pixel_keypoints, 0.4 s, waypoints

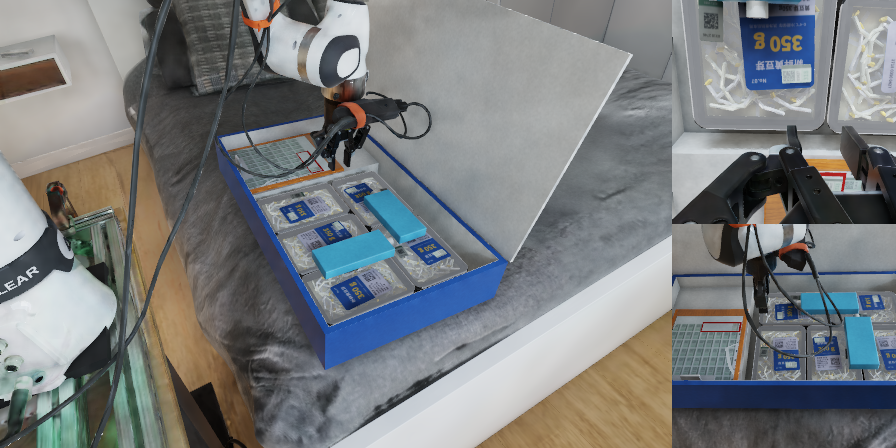R 8 -139 1002, -3 75 66, -89 28 -37, 36. Camera 682, -11 -75 -65

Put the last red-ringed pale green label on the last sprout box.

R479329557488395550470402554
